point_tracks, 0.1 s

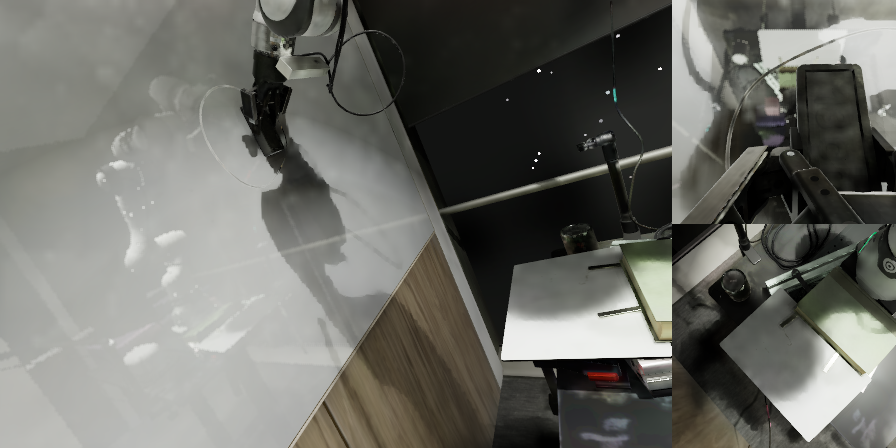R -172 -229 777, -23 78 58, -52 41 -75, 49. Camera 445, -43 -88 -18
0: (269.7, 75.1, 0.708)
1: (273.6, 125.2, 0.803)
2: (253.7, 130.6, 0.751)

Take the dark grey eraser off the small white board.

0: (270.8, 77.7, 0.717)
1: (269.0, 128.7, 0.796)
2: (260.8, 131.0, 0.774)
